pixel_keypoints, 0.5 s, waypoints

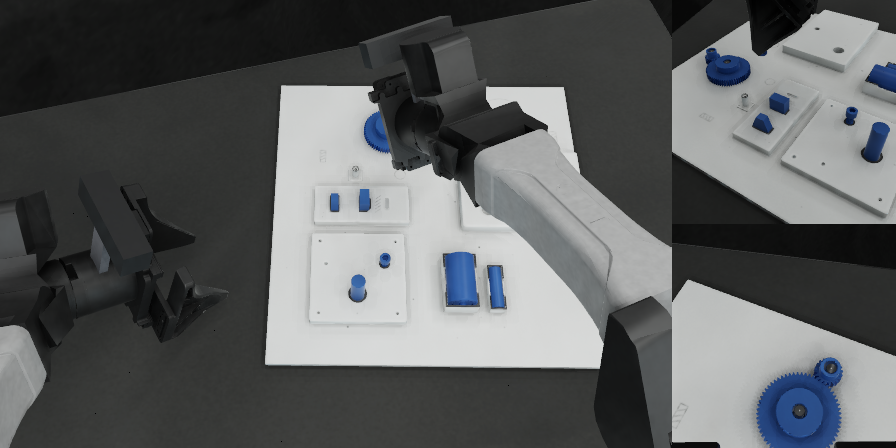R 77 -94 819, -27 -28 92, 92 -35 16, 11. L -144 48 725, 78 -25 57, 53 76 -38, 73. Camera 763, -1 -44 -90

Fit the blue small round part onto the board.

R574423484521383478535374476 L255621500
